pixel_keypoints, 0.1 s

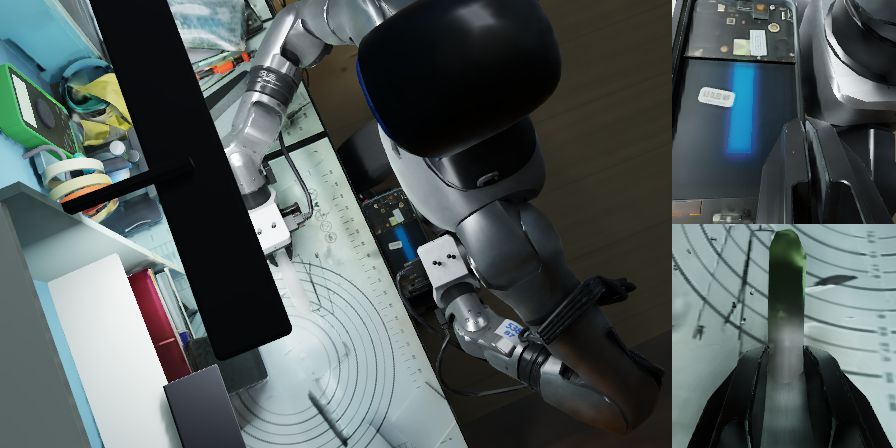R -80 48 878, 30 78 54, -90 42 -10, 18. L 143 33 892, -21 -61 76, 91 -42 -8, 2. Camera 879, 0 -21 -98

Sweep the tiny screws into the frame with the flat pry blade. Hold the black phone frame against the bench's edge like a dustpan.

R417446506455541505443549507 L625619500601530500590537500
